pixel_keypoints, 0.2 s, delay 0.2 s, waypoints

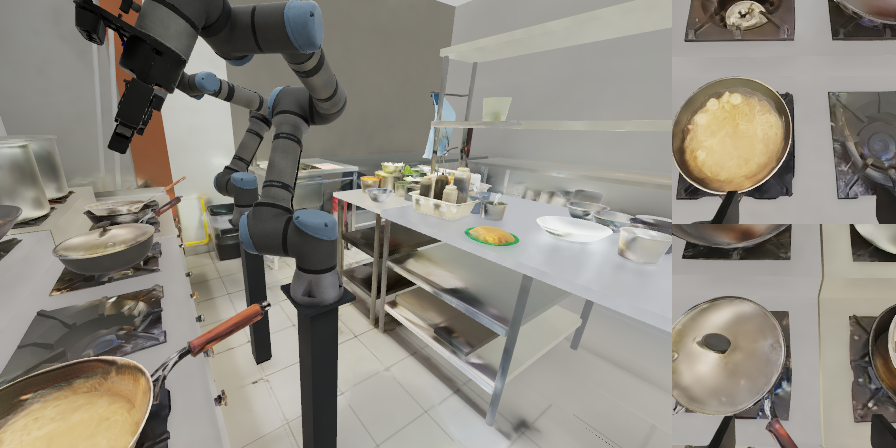R -773 -350 1122, -39 92 4, -54 -27 80, 88. L -340 -116 446, -42 90 5, -53 -29 80, 88. Camera 461, 1 -94 -33

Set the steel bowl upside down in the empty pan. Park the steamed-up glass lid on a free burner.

R324328546314371561315369549 L298290573289389597264396605
